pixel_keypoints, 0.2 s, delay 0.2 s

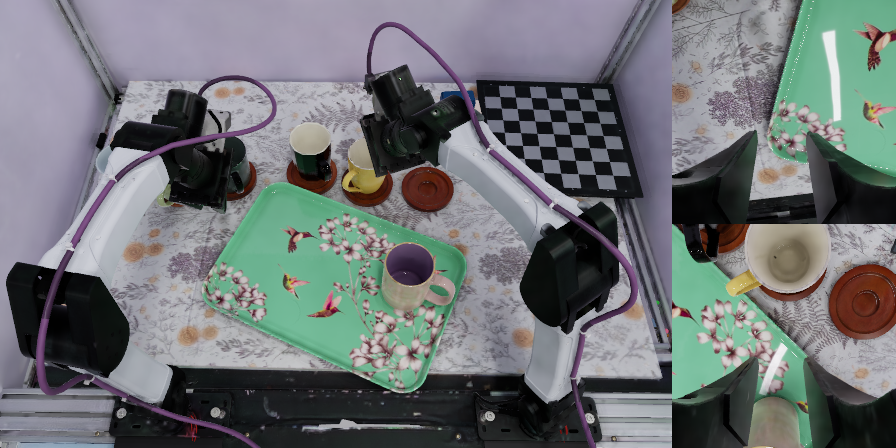R 89 -107 942, -21 -6 98, 94 -29 18, 36. L -218 -38 929, 10 12 99, 98 15 -12, 36. Camera 948, -2 -51 -86

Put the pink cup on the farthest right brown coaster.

R573452463536466469569452469 L350448500392471500360464500
